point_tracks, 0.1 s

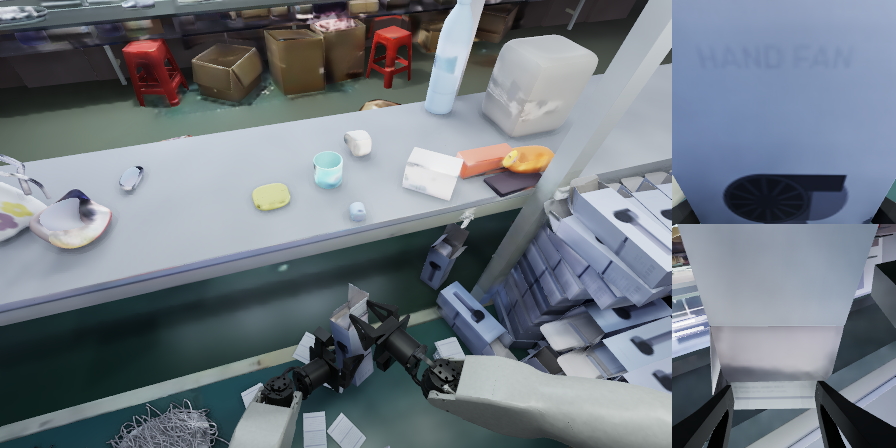R 58 196 743, -68 -48 55, -73 39 -56, 52. L 36 321 834, 74 -21 63, 67 24 -70, 67. Base. Head 0 49. Camera 990, 0 -66 -75
0: (404.3, 348.5, 0.677)
1: (372.7, 303.1, 0.763)
2: (350.5, 320.3, 0.723)
10: (312.7, 375.6, 0.758)
11: (363.0, 360.9, 0.804)
12: (338.6, 343.1, 0.865)
base: (0.000, 0.000, 0.000)
head: (0.000, 0.850)

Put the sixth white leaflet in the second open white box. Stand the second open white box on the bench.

0: (403.3, 348.3, 0.677)
1: (371.4, 303.1, 0.762)
2: (350.0, 319.9, 0.724)
10: (312.7, 375.6, 0.758)
11: (362.5, 360.5, 0.805)
12: (339.1, 343.4, 0.864)
